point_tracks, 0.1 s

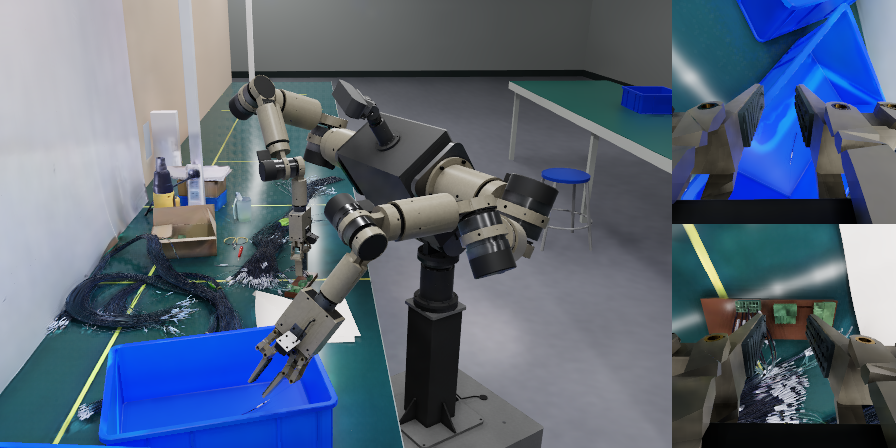R -102 132 1940, 1 94 34, -29 33 -90, 35. L -125 272 1124, -58 77 26, -72 -63 28, 26. Base. Head -21 66. Camera 859, 0 -94 -34
0: (300.5, 230.5, 1.899)
1: (304.7, 264.9, 1.964)
2: (298.5, 272.1, 1.915)
10: (302.5, 331.4, 1.092)
11: (253.9, 373.0, 1.130)
12: (272.3, 391.8, 1.117)
base: (0.000, 0.000, 0.000)
head: (-0.360, 1.152)

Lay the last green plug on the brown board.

0: (298.6, 230.4, 1.899)
1: (303.0, 264.8, 1.964)
2: (296.6, 272.0, 1.915)
10: (302.4, 331.3, 1.092)
11: (253.8, 372.9, 1.130)
12: (272.2, 391.7, 1.117)
head: (-0.358, 1.153)
